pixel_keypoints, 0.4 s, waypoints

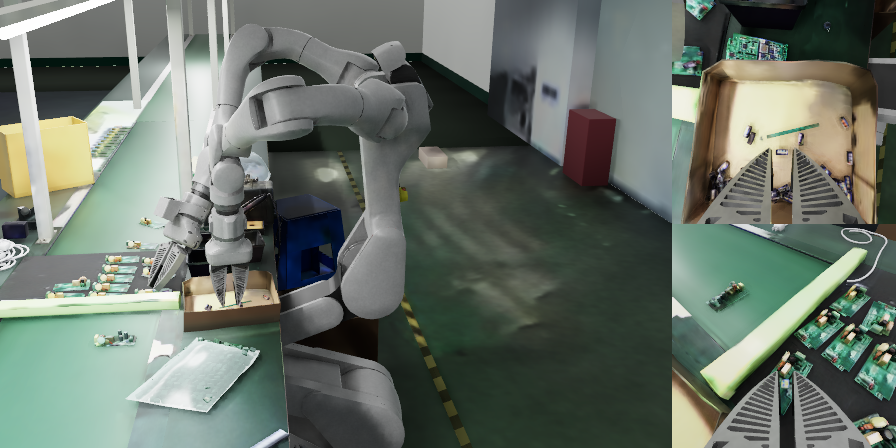R -444 146 1847, -42 90 -15, -73 -23 64, 16. L -248 176 1750, -5 87 49, 96 -9 25, 26. Base. Camera 802, 0 -94 -34

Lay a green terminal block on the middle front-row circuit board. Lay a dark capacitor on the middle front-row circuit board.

R343492494326559495318555493 L394547500406610501383613499 B500500500
